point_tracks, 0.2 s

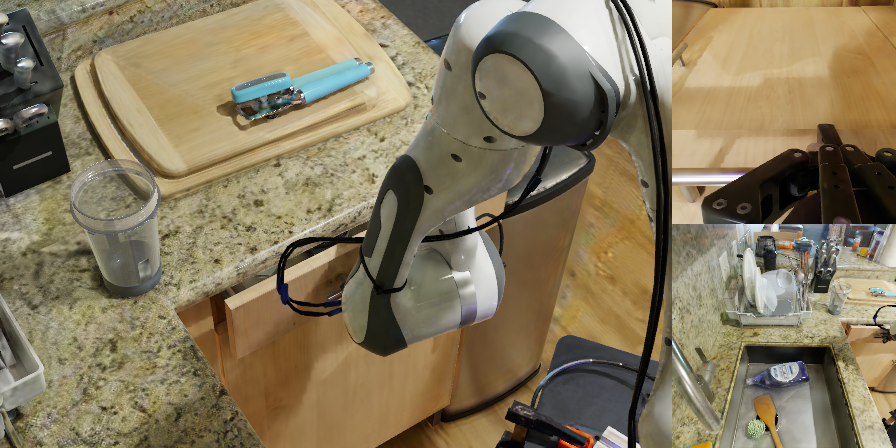R 50 95 1419, -19 39 90, -85 40 -35, 0. Camera 1190, 0 -66 -75
0: (392.9, 262.2, 1.310)
1: (378.3, 289.8, 1.422)
2: (366.2, 296.0, 1.415)

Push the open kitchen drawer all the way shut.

0: (381.4, 248.6, 1.322)
1: (364.2, 272.3, 1.436)
2: (352.2, 278.3, 1.429)
